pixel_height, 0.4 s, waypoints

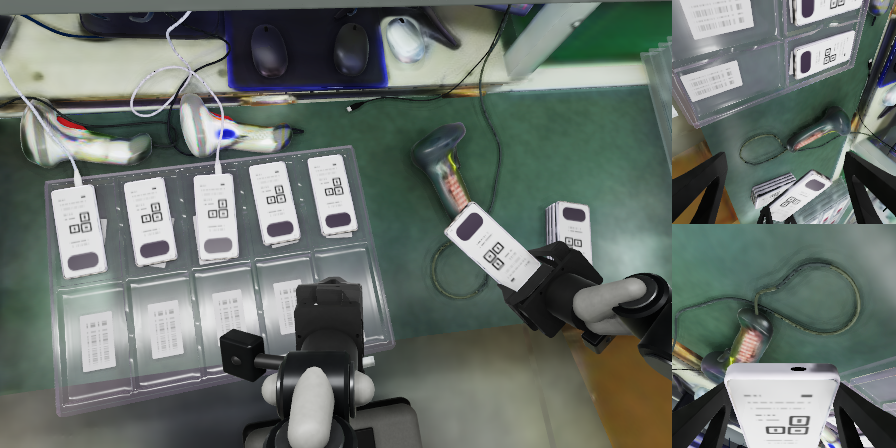R 361 623 105, -12 89 45, -64 28 -72, 62. L 84 555 41, 19 84 51, -12 -50 86, 75. Camera 772, 15 96 26, 99 -15 0

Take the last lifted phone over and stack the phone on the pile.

R554272134488550511459 L335313216500500500501
